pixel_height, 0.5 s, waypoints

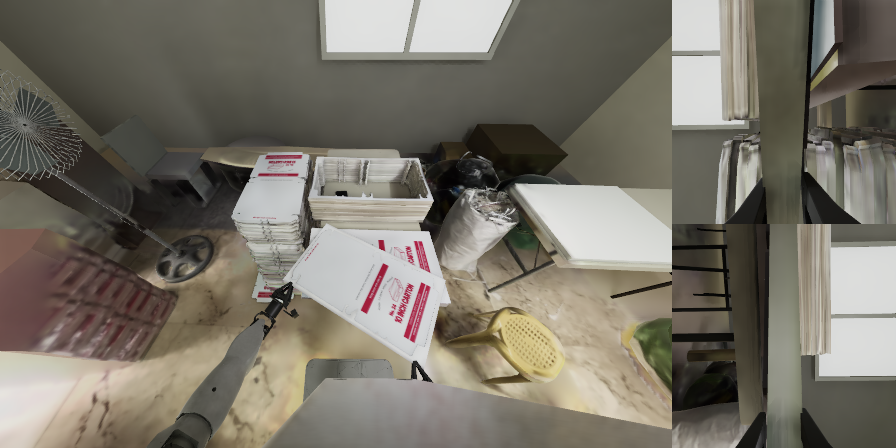R 280 857 -1, -15 2 99, 0 -100 2, 18. L -216 857 290, 49 1 87, -1 100 -1, 17. Base. Camera 895, -1 80 60, 100 1 0

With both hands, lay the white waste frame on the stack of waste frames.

R435354150499491501482 L287281150499489501483 B500500500
